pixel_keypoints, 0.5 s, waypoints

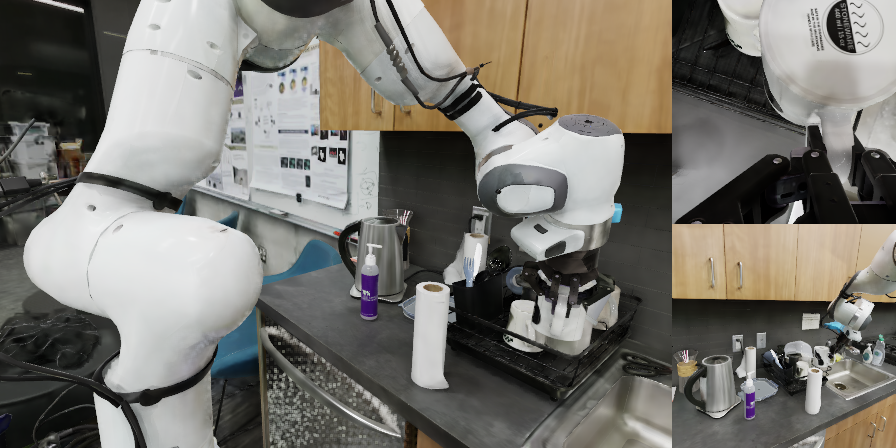R 394 147 683, 22 80 56, 84 14 -52, 17. Camera 517, 0 -97 -24

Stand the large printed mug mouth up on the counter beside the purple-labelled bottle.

R652413639645506578656505603
